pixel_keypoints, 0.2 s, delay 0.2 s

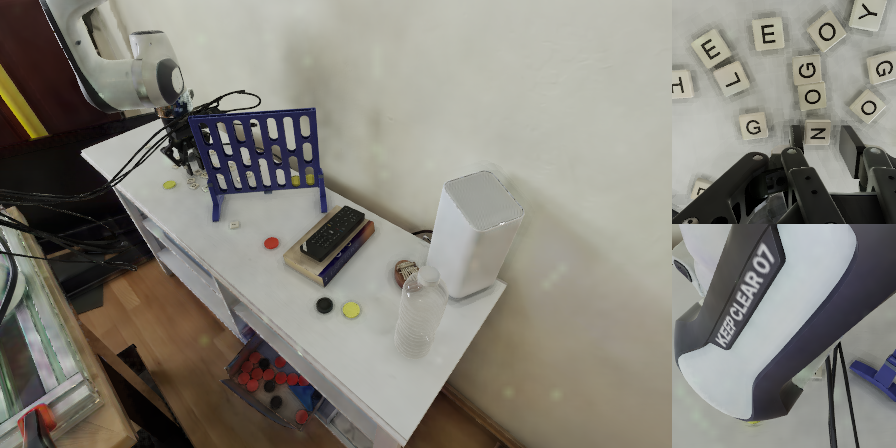R -397 -158 969, 2 73 69, -65 53 -55, 34. Camera 569, -3 -72 -70

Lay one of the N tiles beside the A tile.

R349360504369412502355422507
